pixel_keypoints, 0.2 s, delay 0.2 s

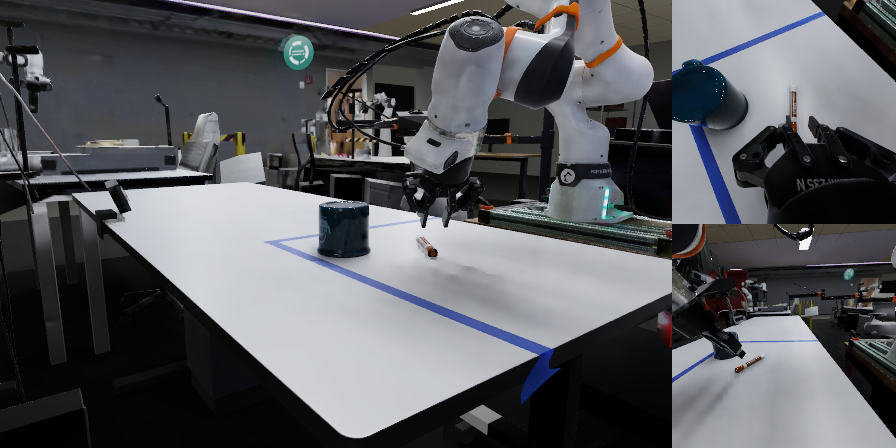R 179 -8 839, -1 69 72, 100 -2 3, 37. Camera 218, -1 -98 -19

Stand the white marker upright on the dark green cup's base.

R605446538579518533606518533
